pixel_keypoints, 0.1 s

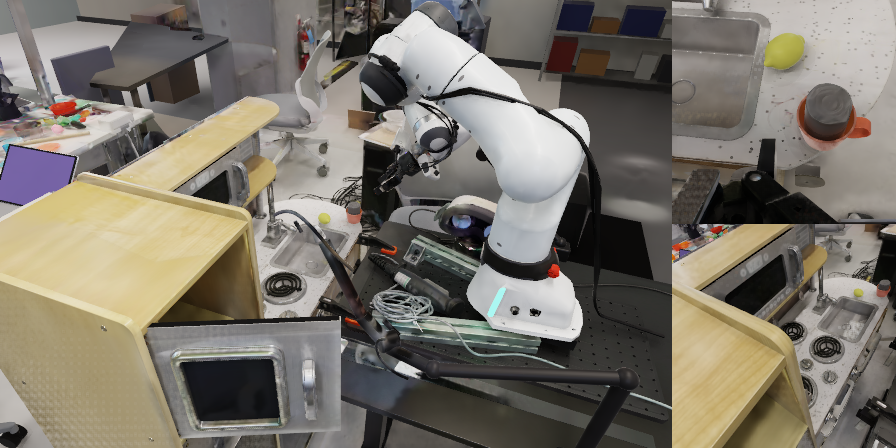R 137 -124 1438, -72 47 52, 25 -52 82, 75. Camera 857, 0 -83 -56

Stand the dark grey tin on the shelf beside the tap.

R570420508540458513545439506
